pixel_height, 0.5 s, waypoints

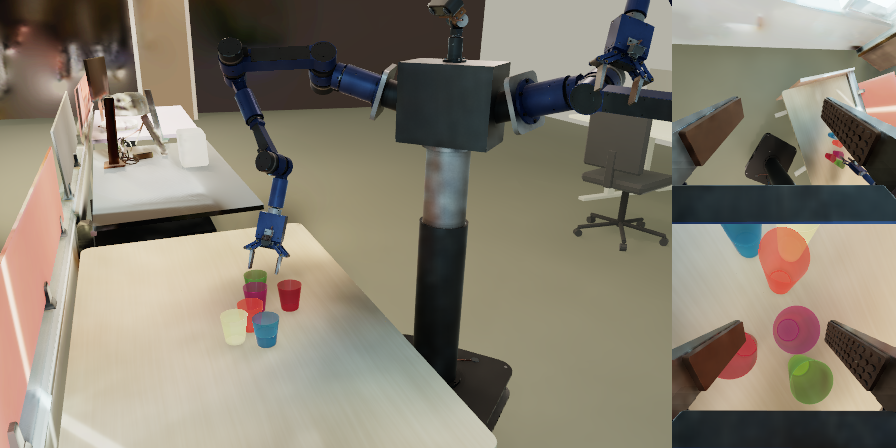R -223 757 1649, -19 93 -32, -97 -14 18, 75. L 606 181 1301, -30 82 -49, -94 -35 0, 75. Base. Head -47 46. Camera 893, 0 34 94, 100 0 0

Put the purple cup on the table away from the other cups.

R265276120500500499449 L615097712 B500500500 E500500
